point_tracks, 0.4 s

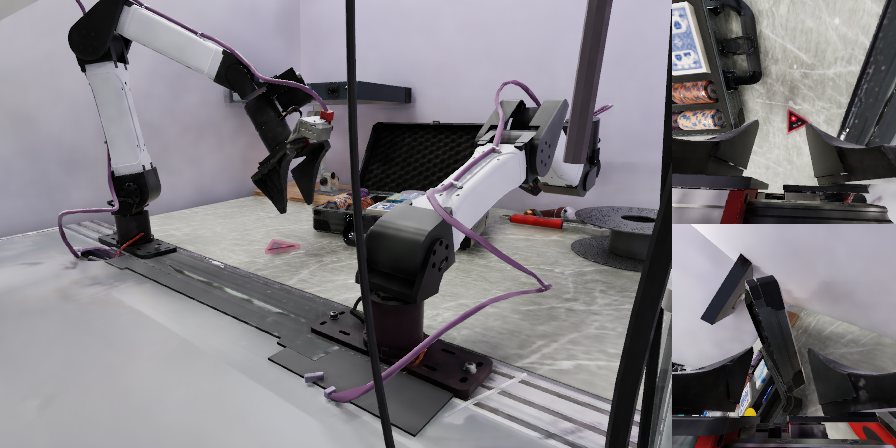R 385 -139 1010, -35 -32 88, 58 66 47, 86. L -73 -45 839, 50 86 -6, -55 26 -80, 78. Camera 264, -1 -97 -26
0: (546.8, 174.3, 0.904)
1: (496.3, 145.3, 0.985)
2: (515.3, 179.3, 1.035)
10: (266.1, 145.4, 0.846)
11: (280.4, 205.7, 0.800)
12: (312.5, 194.6, 0.878)

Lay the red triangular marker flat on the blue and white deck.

0: (546.8, 174.3, 0.904)
1: (496.3, 145.2, 0.985)
2: (515.4, 179.4, 1.035)
10: (255.5, 152.3, 0.840)
11: (265.4, 214.9, 0.795)
12: (298.9, 204.5, 0.876)
